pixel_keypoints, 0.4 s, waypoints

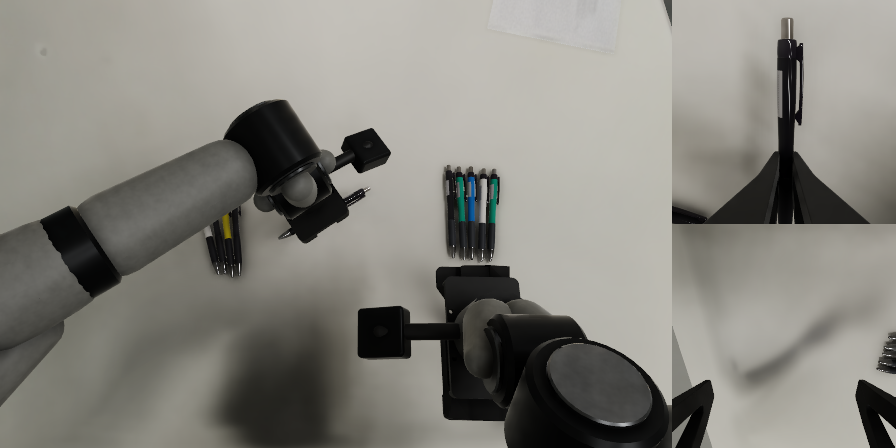R 129 126 493, 1 35 94, 2 -94 35, 89. L -24 -12 638, 16 27 95, 53 79 -32, 8. Camera 651, 0 -34 -94

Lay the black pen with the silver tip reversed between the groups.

R658662499 L461436493482493498482472492
